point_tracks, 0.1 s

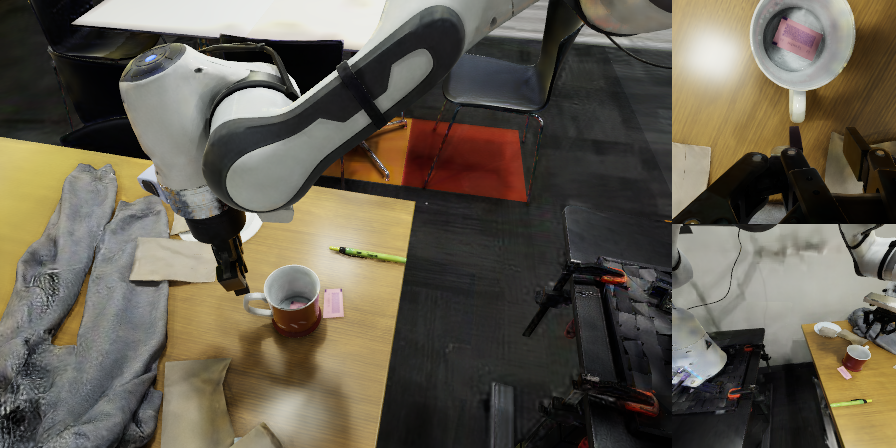R -144 82 662, 10 70 71, 22 68 -70, 36. Camera 683, 0 -69 -72
0: (218.0, 222.6, 0.577)
1: (239.6, 264.3, 0.682)
2: (242.1, 292.8, 0.642)

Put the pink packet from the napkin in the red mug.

0: (216.2, 223.0, 0.578)
1: (237.7, 263.8, 0.683)
2: (240.1, 292.3, 0.644)
